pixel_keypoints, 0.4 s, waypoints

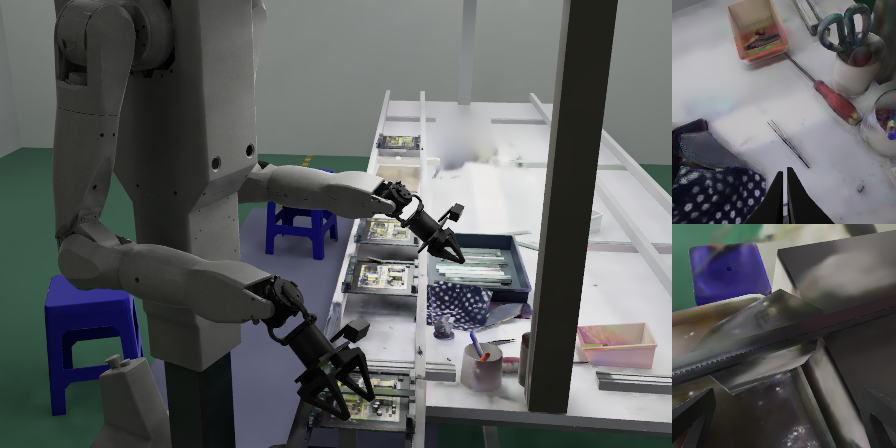R 33 293 1235, 63 75 -21, -48 16 -87, 89. L 295 84 1799, 74 67 0, -41 45 -79, 3. Base. Head 23 57. Camera 921, 0 -94 -34

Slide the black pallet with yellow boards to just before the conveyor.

R475681500 L559487546593539552594535549
